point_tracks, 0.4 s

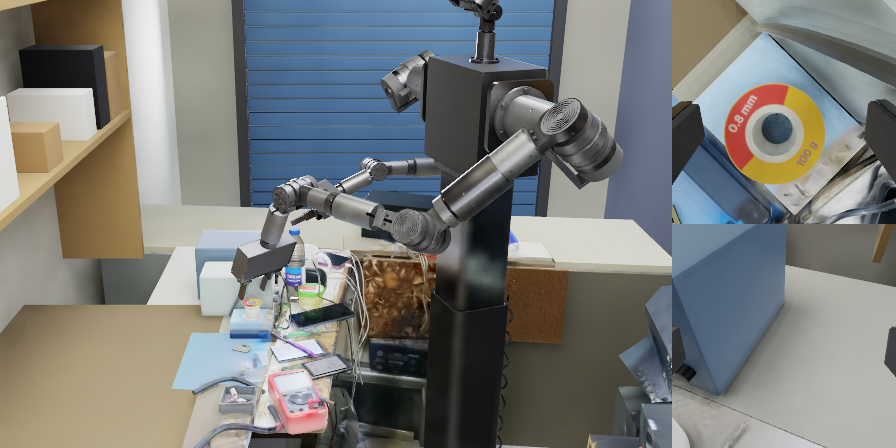R -133 -22 2314, -87 45 -18, -36 -34 87, 80. L -208 165 1969, -30 75 59, 70 -24 67, 63. Camera 927, 0 -94 -34
0: (326.3, 198.2, 2.335)
1: (295.8, 222.4, 2.270)
2: (285.3, 211.0, 2.357)
10: (264.5, 255.0, 1.899)
11: (265.4, 285.2, 1.997)
12: (239.7, 295.1, 1.942)

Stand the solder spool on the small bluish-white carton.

0: (326.0, 197.6, 2.334)
1: (295.5, 221.8, 2.269)
2: (285.0, 210.4, 2.356)
10: (264.0, 244.8, 1.890)
11: (264.4, 275.8, 1.988)
12: (239.0, 285.2, 1.933)
